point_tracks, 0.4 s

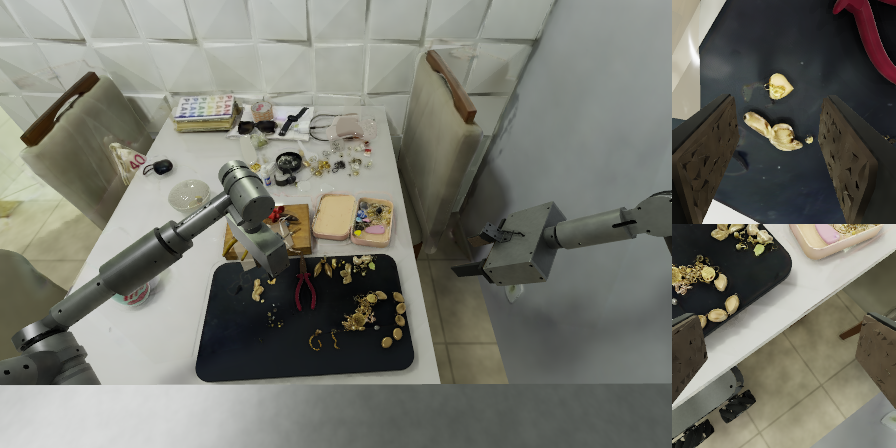R 269 64 650, -47 25 85, 57 -64 51, 78. L -162 105 753, 1 62 79, 69 56 -45, 40. Base. Head 0 52. Camera 720, -1 -62 -78
0: (525.6, 243.7, 0.549)
1: (459.2, 272.8, 0.626)
2: (476.7, 239.4, 0.675)
10: (257.0, 238.8, 0.659)
11: (274.9, 276.6, 0.740)
12: (259.7, 260.6, 0.767)
base: (0.000, 0.000, 0.000)
head: (0.000, 0.899)

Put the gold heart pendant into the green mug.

0: (525.6, 243.7, 0.549)
1: (459.3, 272.8, 0.626)
2: (476.8, 239.4, 0.675)
10: (258.3, 242.8, 0.671)
11: (275.7, 279.5, 0.752)
12: (260.9, 263.9, 0.778)
